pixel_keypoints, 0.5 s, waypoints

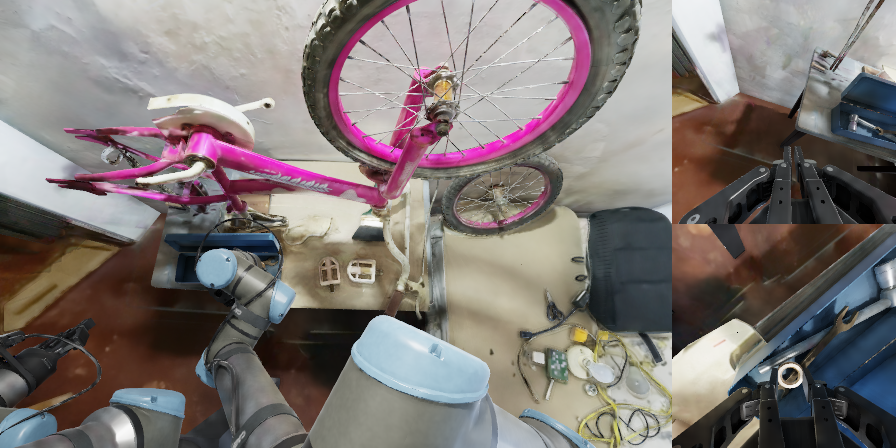R -225 126 892, 0 14 99, -77 -63 9, 33. L -607 246 747, 7 -34 94, 95 -27 -17, 8. Camera 923, -2 -28 -96

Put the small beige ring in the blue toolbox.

R412564507432575505415555506 L202705487255643488245658494
